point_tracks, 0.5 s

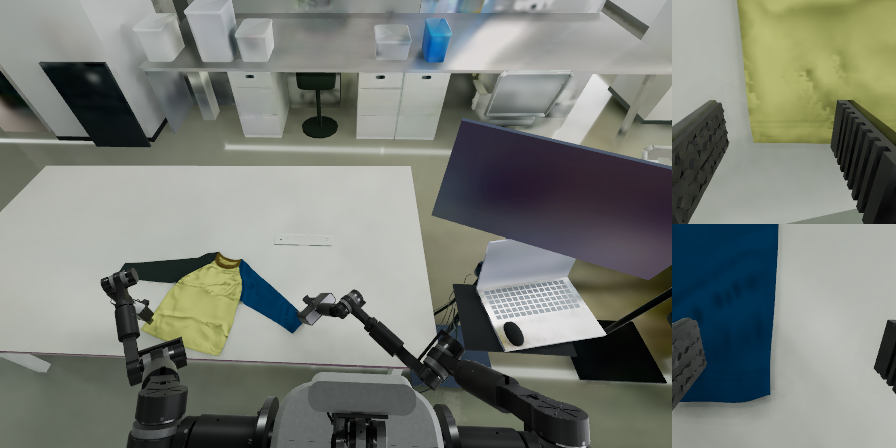R -127 348 1367, -50 16 85, 66 -55 50, 77. L -795 395 1356, 1 64 77, 93 27 -25, 48. Camera 1336, -1 -64 -77
0: (318.8, 308.4, 1.265)
1: (297.2, 314.9, 1.343)
2: (313.8, 299.0, 1.392)
10: (130.7, 305.9, 1.264)
11: (151.5, 321.6, 1.348)
12: (138.6, 316.0, 1.364)

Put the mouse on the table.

0: (338.2, 301.6, 1.182)
1: (313.8, 308.6, 1.259)
2: (331.3, 291.6, 1.309)
10: (134.6, 299.1, 1.190)
11: (159.6, 317.7, 1.270)
12: (139.7, 308.8, 1.295)
